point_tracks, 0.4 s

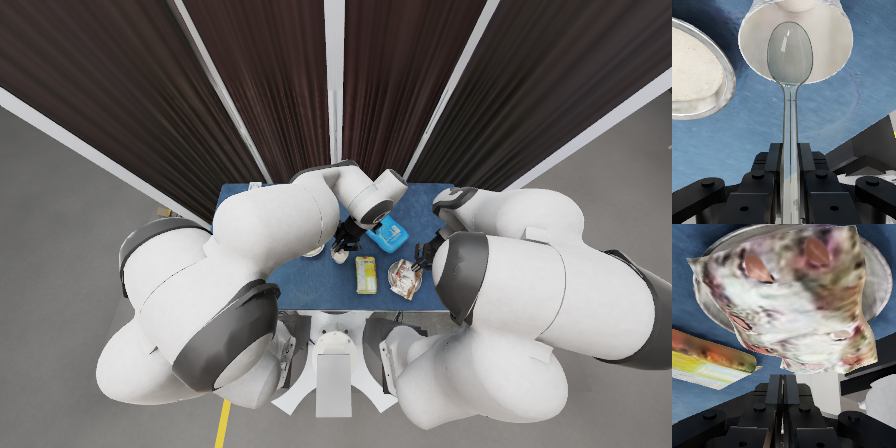R 304 165 790, -55 70 46, 65 70 -29, 1. L 5 82 750, -49 63 60, 58 75 -31, 8. Camera 898, -1 -38 -93
0: (440.6, 246.9, 0.735)
1: (413.8, 265.2, 0.793)
2: (418.1, 269.5, 0.787)
10: (355.6, 226.0, 0.677)
11: (339.6, 249.7, 0.746)
12: (335.1, 243.6, 0.754)

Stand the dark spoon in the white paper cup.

0: (440.6, 246.9, 0.735)
1: (414.0, 265.4, 0.793)
2: (418.0, 269.4, 0.787)
10: (354.1, 229.2, 0.710)
11: (338.0, 251.2, 0.777)
12: (334.9, 247.0, 0.783)
